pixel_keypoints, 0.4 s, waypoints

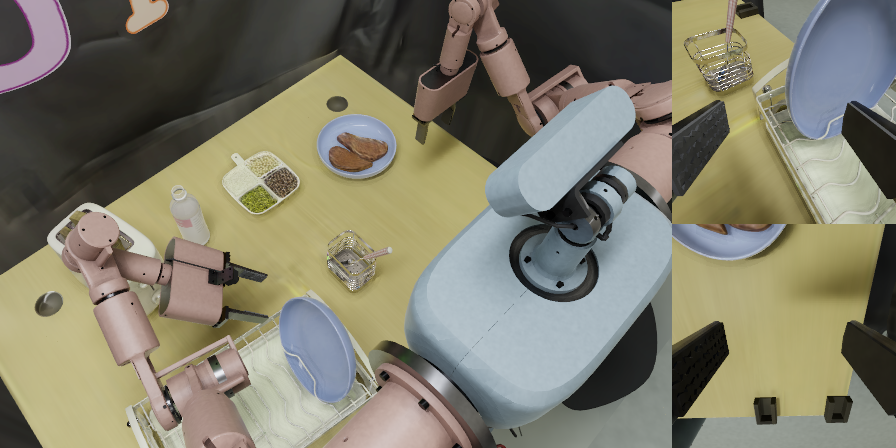R 229 -225 1264, -2 51 86, 74 -57 36, 82. L -147 141 1033, 80 28 52, 10 81 -58, 82. Camera 1131, 0 -53 -85

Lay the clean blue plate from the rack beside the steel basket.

R607302500 L371588498430647493433568486
